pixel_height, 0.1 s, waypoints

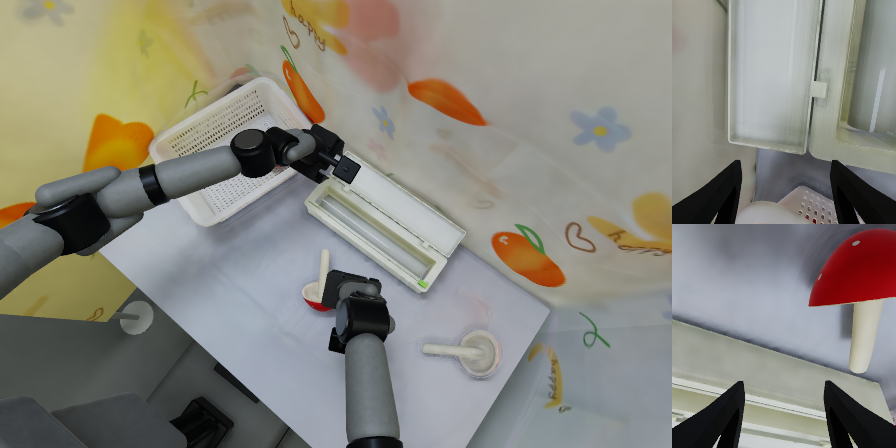R 38 775 102, 10 95 30, -97 3 23, 47. L -9 755 368, 40 91 11, -52 32 -79, 54. Camera 897, 0 96 29, 100 0 0

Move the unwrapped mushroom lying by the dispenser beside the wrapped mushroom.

R338284126494491503501 L332163147501500499501
